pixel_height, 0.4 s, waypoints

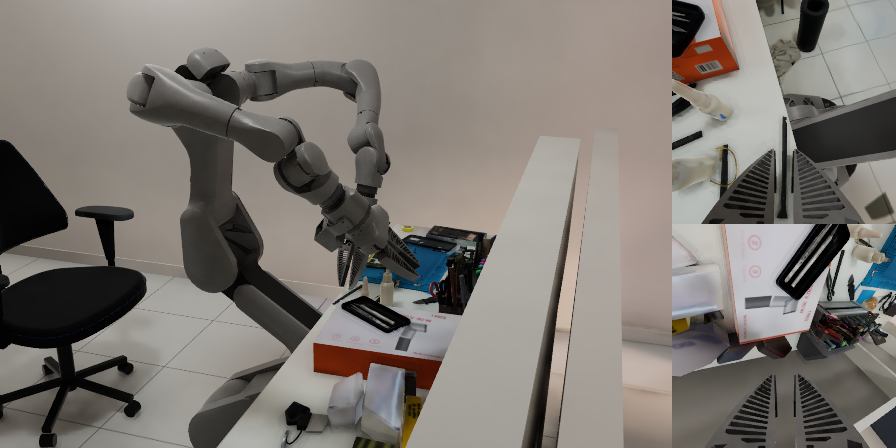R 157 593 1356, 67 71 23, 10 -40 91, 24. L 30 815 1770, -20 94 -28, -82 -1 57, 21. Camera 852, 0 34 94, 100 0 0

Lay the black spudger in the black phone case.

R412269259500500500501 L347290015500500500501
